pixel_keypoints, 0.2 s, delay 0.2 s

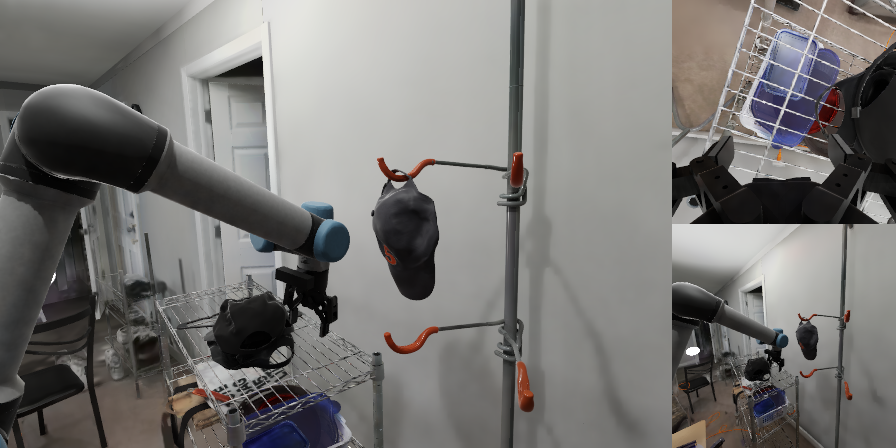R -67 249 914, -9 97 22, -82 -20 54, 85. Camera 497, -4 -99 -15

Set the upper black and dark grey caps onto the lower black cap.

R477581500490661503458641498
